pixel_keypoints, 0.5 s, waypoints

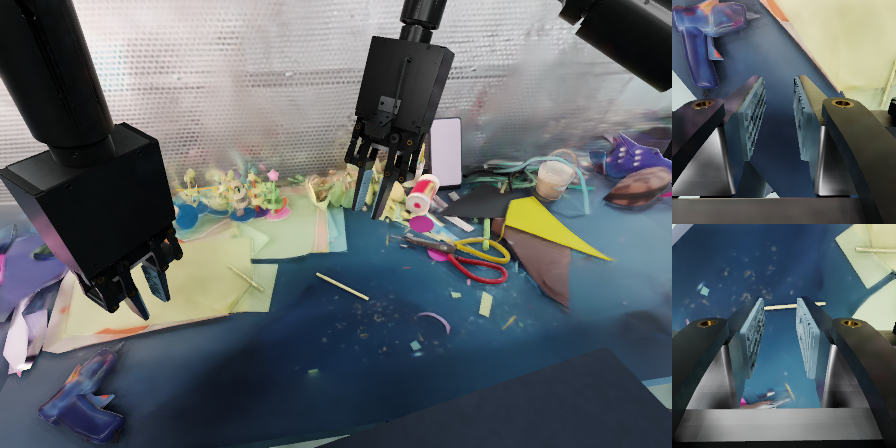R 48 -29 460, -21 89 39, -81 -39 44, 23. L -223 89 381, -18 69 70, 47 -57 68, 20. Base. Head -16 42. Camera 466, 0 -74 -67

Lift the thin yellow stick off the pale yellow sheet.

R556342500547479498519461502 L315442514351539515321575508 B500500499 E500500
